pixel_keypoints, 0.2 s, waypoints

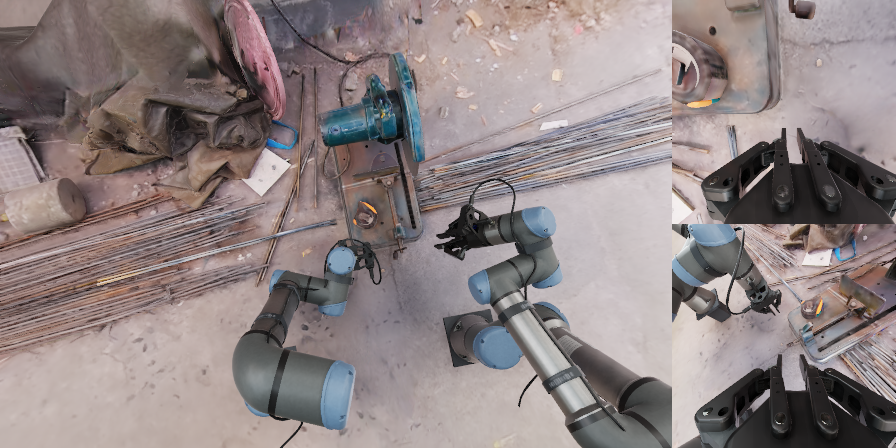R 310 52 1161, -57 19 80, 28 -87 41, 29. L 36 124 1373, 7 8 99, 16 98 -9, 18. Camera 1467, 0 -16 -99

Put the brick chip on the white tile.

R638516500602537500605515500 L509553501512562500510542501
